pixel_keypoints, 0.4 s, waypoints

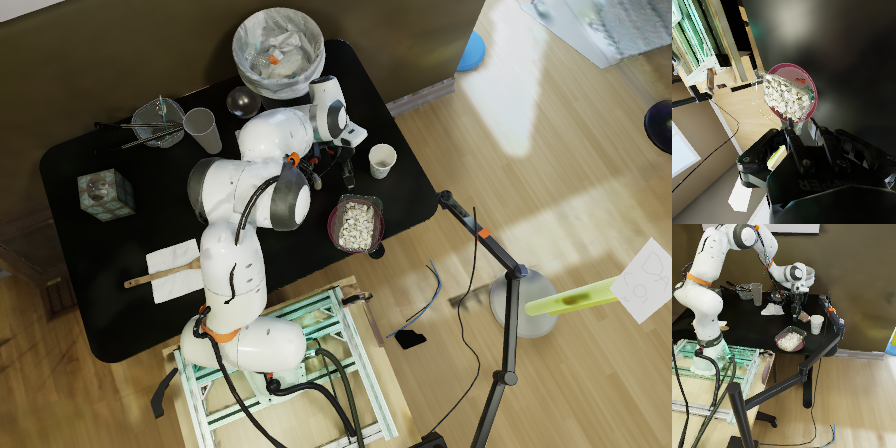R 48 -117 1303, 24 74 63, -8 -63 77, 33. Camera 1341, 0 -30 -95

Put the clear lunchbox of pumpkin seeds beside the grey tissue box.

R516391521522451512523435518
